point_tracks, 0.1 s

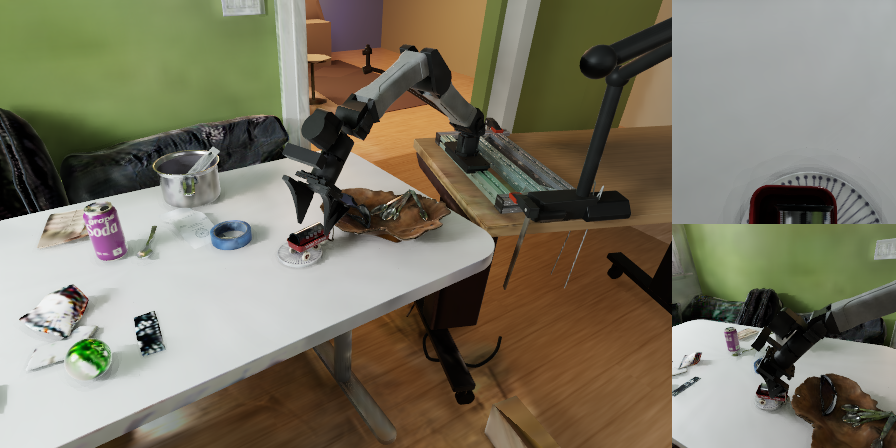R -48 1 948, -43 90 -6, -77 -33 55, 74. Camera 566, 0 -86 -52
0: (337.7, 175.5, 0.955)
1: (330.6, 231.6, 0.922)
2: (298.9, 217.5, 0.973)

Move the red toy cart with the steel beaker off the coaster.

0: (336.0, 181.2, 0.958)
1: (327.6, 237.1, 0.924)
2: (296.7, 222.3, 0.977)
